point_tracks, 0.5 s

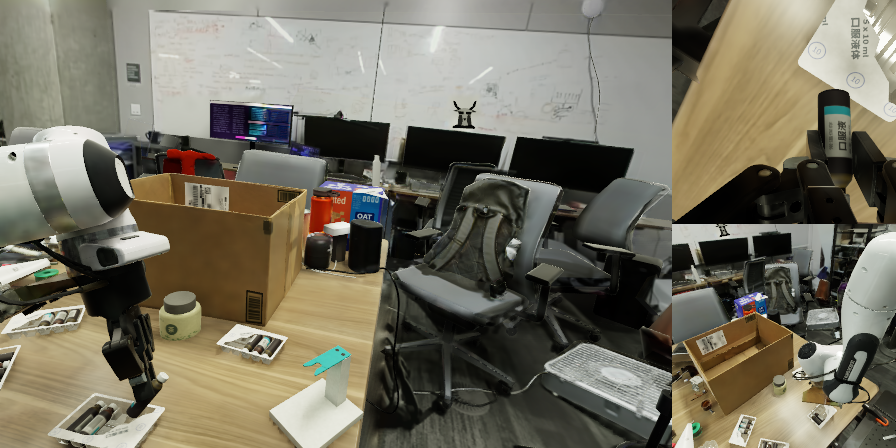R -261 222 457, 23 97 8, -33 1 94, 17. Camera 449, 9 -96 -27
0: (120.9, 302.6, 0.448)
1: (142.5, 392.3, 0.439)
2: (148.1, 380.0, 0.474)

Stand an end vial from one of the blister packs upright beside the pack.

0: (115.4, 313.7, 0.455)
1: (149.5, 396.9, 0.441)
2: (159.1, 389.1, 0.461)
